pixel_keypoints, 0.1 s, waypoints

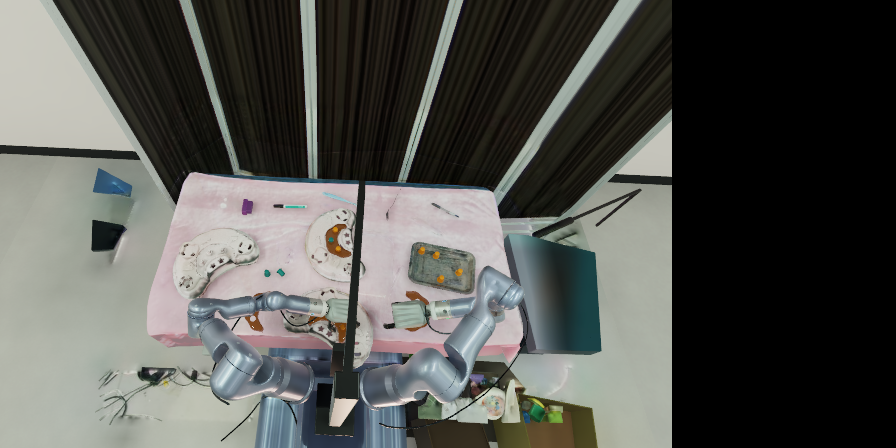R 218 323 1281, -3 52 86, -96 22 -16, 97, tips -27 67 139, -35 154 139, -40 79 98, -50 82 79, -68 78 74. L 24 365 1319, 0 77 63, 99 -8 9, 45, tips -9 87 123, 6 127 142, 15 78 86, 28 81 72, 46 79 68. Camera 1382, 3 -51 -86

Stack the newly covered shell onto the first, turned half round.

R571625500581636500546649499t500501500i500499500 L502615487513647488491650488t500500500i500500500m500500500r500500500
